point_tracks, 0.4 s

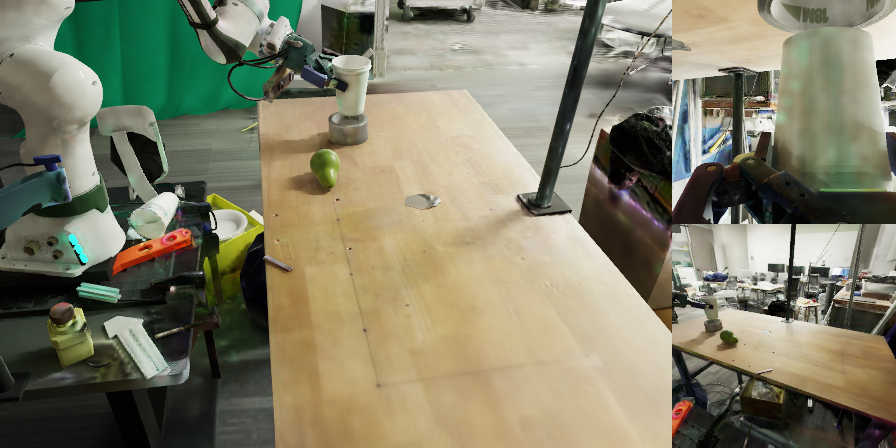R 37 -326 1248, 89 45 -4, 32 -56 77, 79. Camera 612, 0 -81 -59
0: (305.6, 58.0, 1.253)
1: (345.7, 89.2, 1.210)
2: (358.4, 73.8, 1.286)

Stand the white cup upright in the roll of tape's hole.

0: (304.1, 69.8, 1.269)
1: (343.5, 101.0, 1.226)
2: (356.2, 85.3, 1.303)
